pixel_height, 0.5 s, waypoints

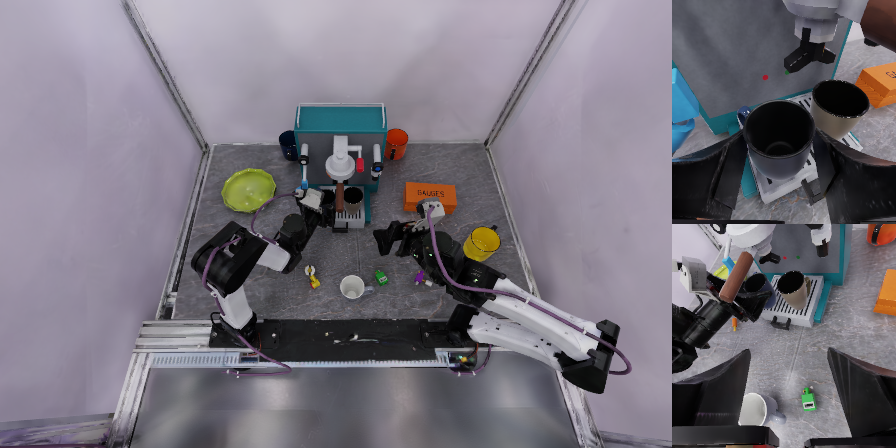R 134 713 390, -42 26 87, 89 31 34, 84. L -44 822 556, 43 0 90, 90 -1 -43, 64. Camera 951, -1 87 50, 100 1 0

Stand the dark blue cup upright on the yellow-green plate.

R391230237 L310215149501527501459
